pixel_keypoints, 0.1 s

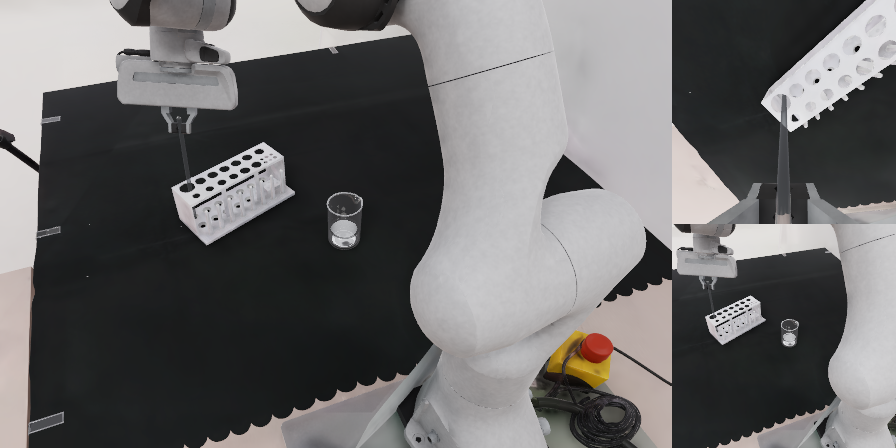R -278 -173 896, -6 95 31, 100 4 8, 7. Camera 742, 2 -71 -71

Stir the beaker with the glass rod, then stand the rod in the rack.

R343252504339357504351357503
